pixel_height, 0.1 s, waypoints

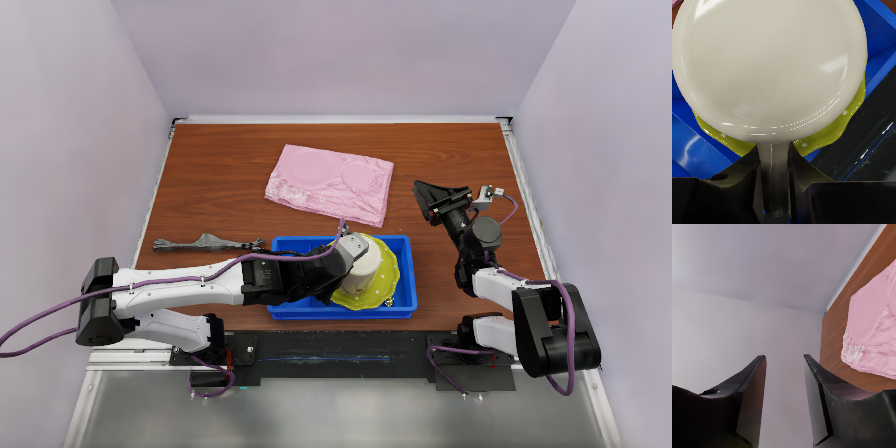R 197 731 527, -36 -12 92, 11 98 17, 31. L 0 788 319, 53 69 49, 67 1 -74, 13. Camera 947, 0 86 51, 100 0 0

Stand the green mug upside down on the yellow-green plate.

R421187220502501499499 L338278150503494495487
